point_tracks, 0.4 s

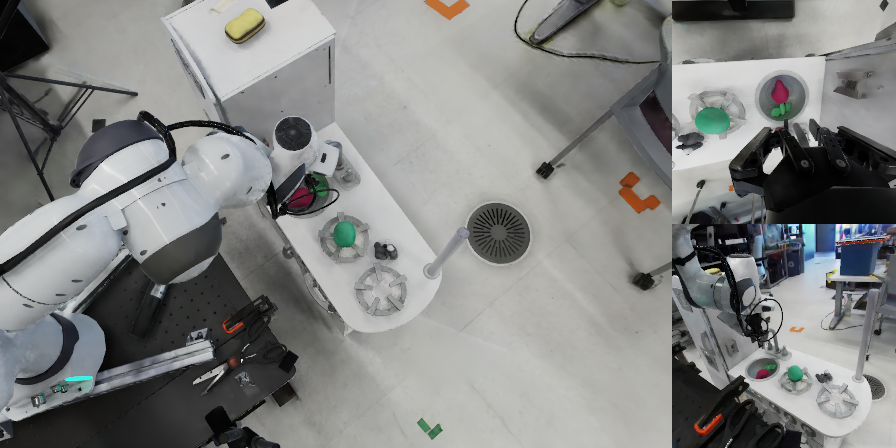R -86 -136 1328, -2 10 99, -49 -87 7, 40. Camera 1366, 0 -31 -95
0: (299.6, 159.3, 1.209)
1: (307.5, 180.1, 1.326)
2: (295.8, 159.6, 1.331)

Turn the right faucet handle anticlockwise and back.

0: (320.1, 181.2, 1.212)
1: (326.4, 192.6, 1.334)
2: (313.4, 172.5, 1.330)
